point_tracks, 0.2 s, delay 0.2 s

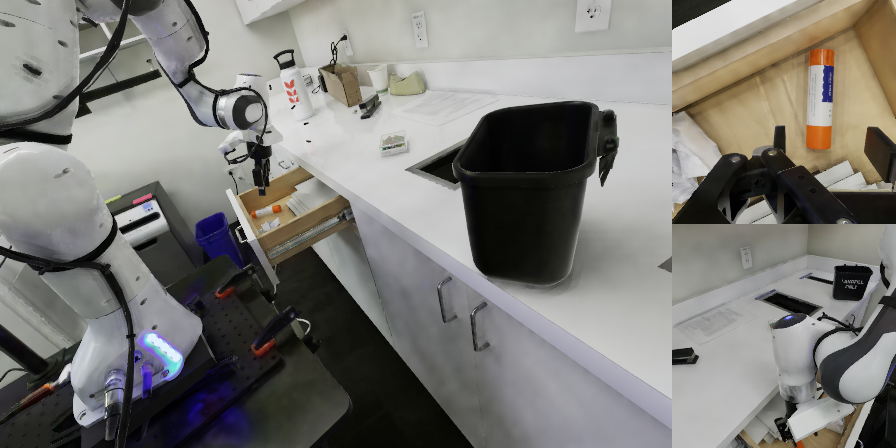R -237 -116 1073, -2 84 54, 1 -54 84, 61. Camera 337, -29 -81 -52
0: (260.3, 153.9, 1.008)
1: (261.7, 194.6, 1.038)
2: (266.5, 183.5, 1.107)

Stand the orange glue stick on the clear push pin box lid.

0: (262.8, 155.0, 1.018)
1: (262.4, 195.1, 1.050)
2: (267.7, 183.9, 1.118)
